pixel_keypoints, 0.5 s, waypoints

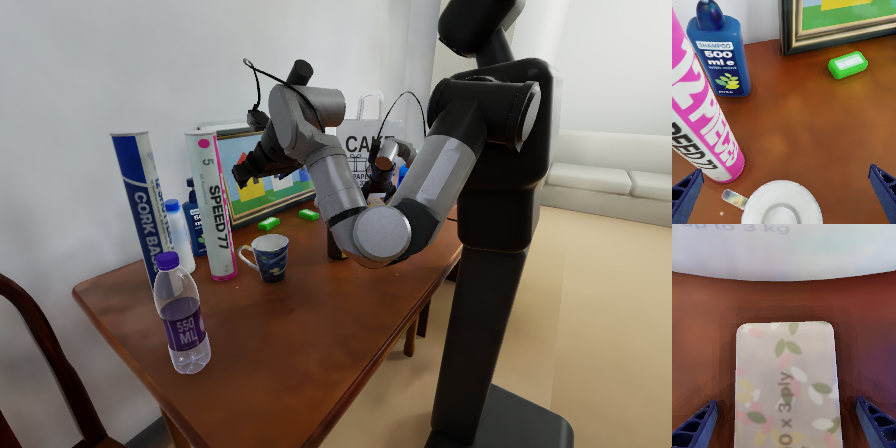R 175 -103 1376, -9 51 85, 99 -6 14, 86. L -183 -106 753, -49 29 82, 78 -29 56, 103. Camera 476, 0 -92 -40

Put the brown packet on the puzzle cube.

R545441500533467503544466497
